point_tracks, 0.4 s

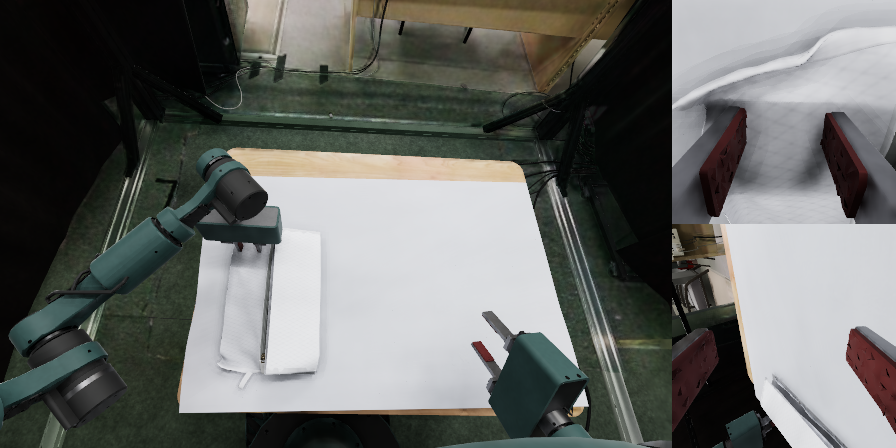R 249 183 533, -20 -47 86, -5 88 47, 60. L -188 51 700, -6 48 87, 100 6 3, 33. Base. Head -9 66. Camera 684, 6 -41 -91
0: (538.8, 402.4, 0.430)
1: (492.2, 316.0, 0.514)
2: (479.2, 350.7, 0.552)
10: (238.6, 220.6, 0.595)
11: (262.1, 248.2, 0.701)
12: (237.9, 246.8, 0.700)
base: (0.000, 0.000, 0.000)
head: (-0.149, 1.149)

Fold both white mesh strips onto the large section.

0: (538.8, 402.2, 0.430)
1: (492.2, 315.9, 0.514)
2: (479.2, 350.4, 0.552)
10: (238.9, 227.6, 0.590)
11: (262.4, 254.1, 0.697)
12: (238.2, 253.4, 0.694)
base: (0.000, 0.000, 0.001)
